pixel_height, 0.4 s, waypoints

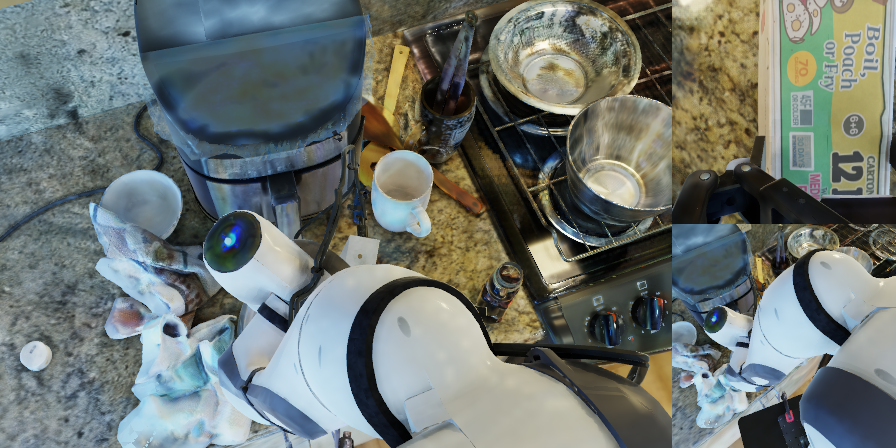R -11 999 305, 27 96 4, -20 10 -98, 86. Camera 1070, 0 91 42, 100 0 0

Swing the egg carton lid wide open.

R328322061489499503501
